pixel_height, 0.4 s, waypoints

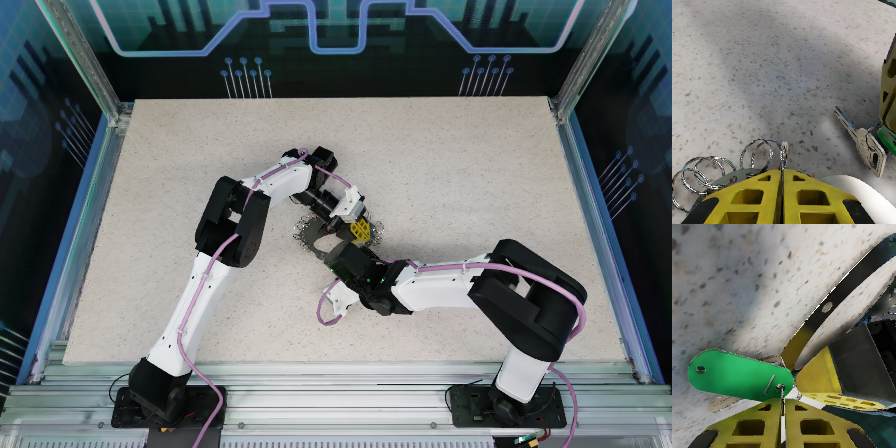R 53 913 446, -5 72 69, -65 -55 52, 3. L 56 936 513, 78 43 -47, -51 -1 -86, 3. Camera 953, -1 86 50, 100 1 0

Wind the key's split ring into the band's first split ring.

R368258023497500497497 L365237017500500500497
